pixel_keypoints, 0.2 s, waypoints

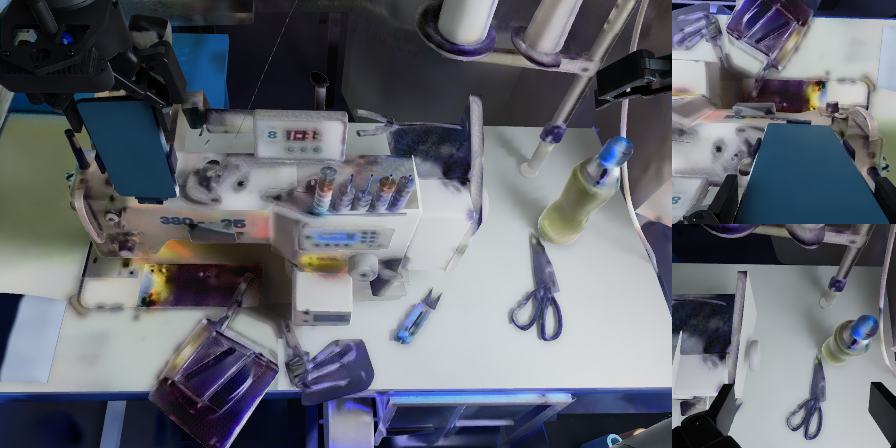R 329 -135 575, -8 8 99, 100 -2 8, 88. L -231 -106 575, -5 53 85, -100 2 -7, 87. Camera 825, 7 -55 -83

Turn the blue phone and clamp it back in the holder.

L238180447227328457336328458
